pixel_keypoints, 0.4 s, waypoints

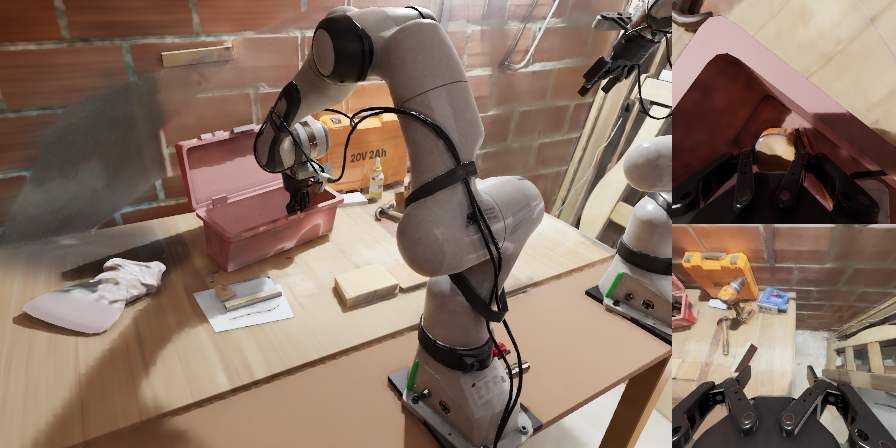R 653 -332 1125, -24 57 79, 89 -21 41, 90. L -100 -3 1283, 6 86 51, -24 51 -82, 55. Camera 633, 0 -88 -48

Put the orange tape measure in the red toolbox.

R789245500740309500768304500 L461443500464504511468494489
